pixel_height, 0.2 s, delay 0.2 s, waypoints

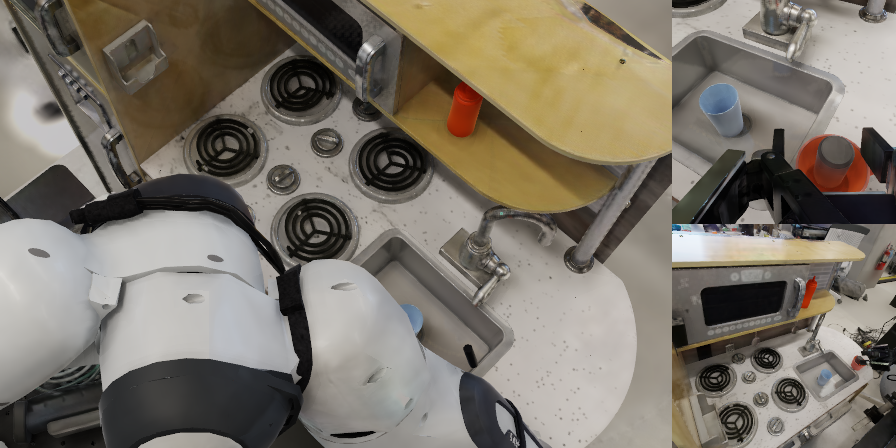R 179 1082 261, 21 58 79, 96 2 -27, 58. Camera 1155, 0 90 43, 100 0 0

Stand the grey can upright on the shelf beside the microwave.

R481397062500504498499
